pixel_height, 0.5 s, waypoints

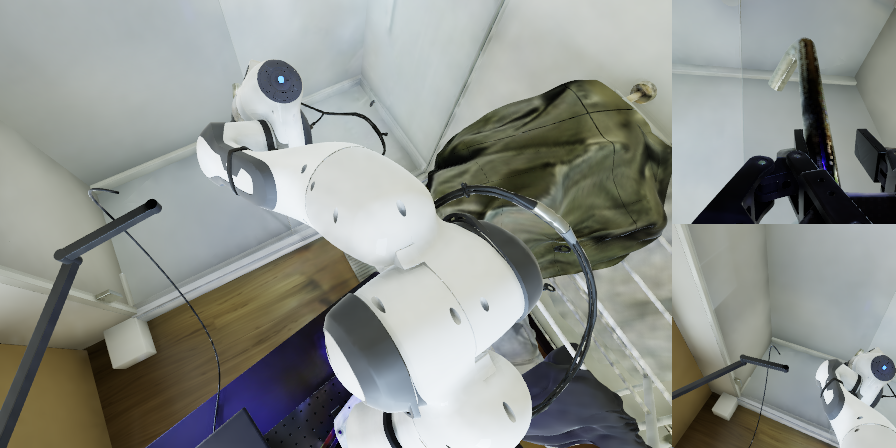R -226 717 523, -42 83 36, -77 -11 -63, 43. Camera 1000, 0 93 37, 100 0 0

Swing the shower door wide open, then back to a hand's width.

R239126280500501500486
